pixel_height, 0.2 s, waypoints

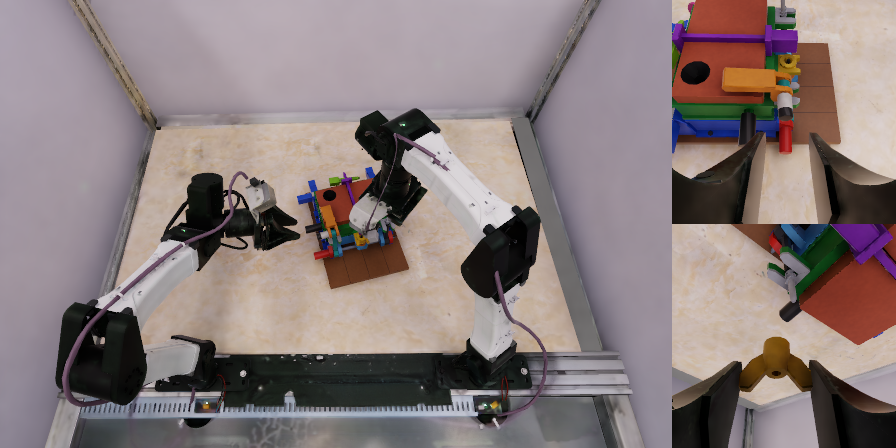R 112 748 483, -1 100 1, -80 -1 59, 49. L -115 766 428, 94 25 22, 25 -6 -97, 32. Camera 945, -3 87 49, 100 3 0

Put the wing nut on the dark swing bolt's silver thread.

R393204182497493498458 L294228180500500500501
